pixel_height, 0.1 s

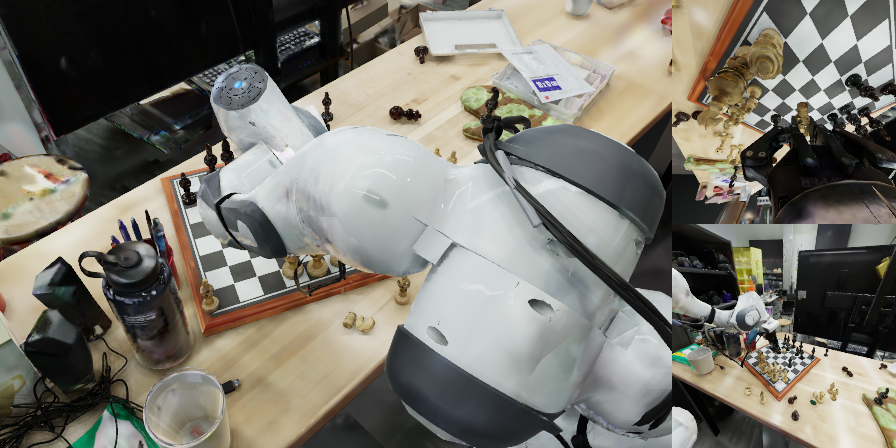R -80 702 705, 10 92 37, -92 -6 39, 24. Camera 798, 0 74 67, 100 0 0

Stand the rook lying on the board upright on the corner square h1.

R300191120490521515476
